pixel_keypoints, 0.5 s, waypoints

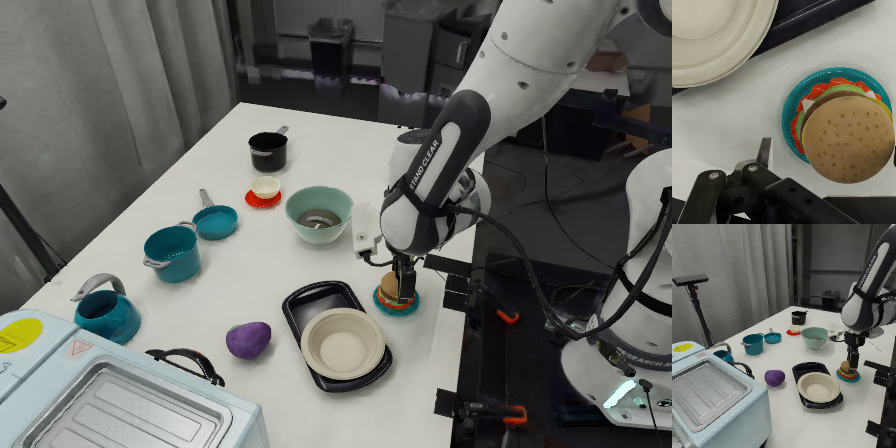R 131 128 907, 0 78 63, -1 -63 78, 88. Camera 751, 0 -76 -65

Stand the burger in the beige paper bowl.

R567534518565626522558567518
